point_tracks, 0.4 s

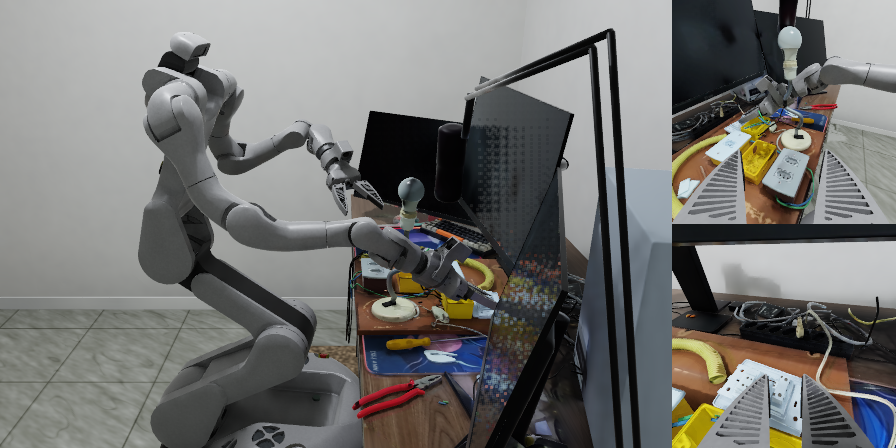R 392 196 1527, 80 43 42, 28 35 -89, 41. L 77 -45 1705, 39 68 -62, -90 15 -40, 104. Base. Camera 760, 0 -94 -34
0: (456.3, 282.9, 1.477)
1: (484.2, 295.7, 1.554)
2: (496.5, 306.9, 1.500)
10: (346.1, 181.3, 1.779)
11: (343.7, 211.2, 1.680)
12: (382.2, 205.0, 1.730)
base: (0.000, 0.000, 0.000)

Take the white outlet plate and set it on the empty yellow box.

0: (456.8, 282.7, 1.474)
1: (487.3, 297.9, 1.540)
2: (494.3, 304.2, 1.509)
10: (346.1, 181.3, 1.779)
11: (343.6, 211.3, 1.679)
12: (382.4, 205.0, 1.730)
base: (0.000, 0.000, 0.001)
